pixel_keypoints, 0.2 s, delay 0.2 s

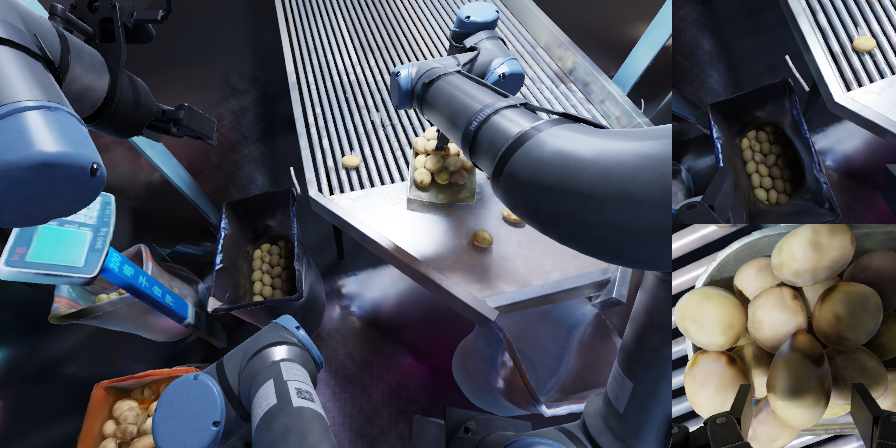R 281 -229 840, 7 49 87, -20 86 -47, 61. L -229 -132 480, 16 3 99, 98 10 -16, 87. Camera 755, -7 -49 -87

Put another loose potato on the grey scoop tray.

R617304467606348470604378474 L289325500386375499321369501
